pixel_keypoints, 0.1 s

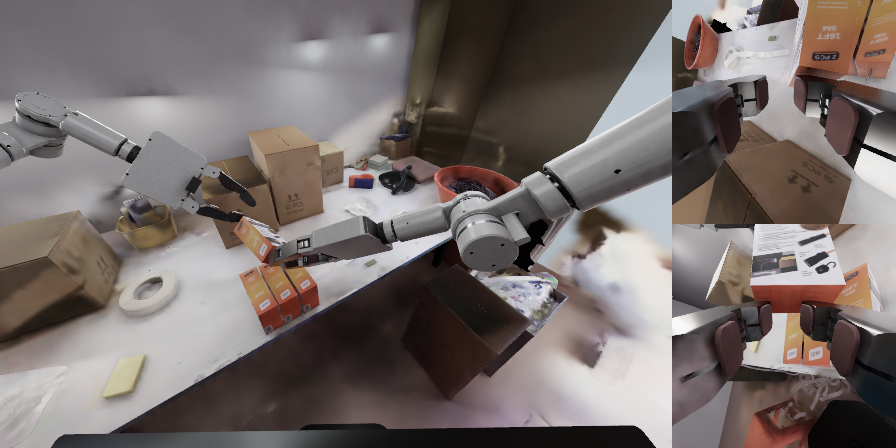R -145 97 596, -84 28 46, 53 30 79, 45. L -271 -36 696, 72 44 53, -47 88 -8, 44. Base. Camera 639, -2 -79 -62

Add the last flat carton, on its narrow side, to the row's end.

R479543491433555492449561482 L369452489403499489415468490 B500500500
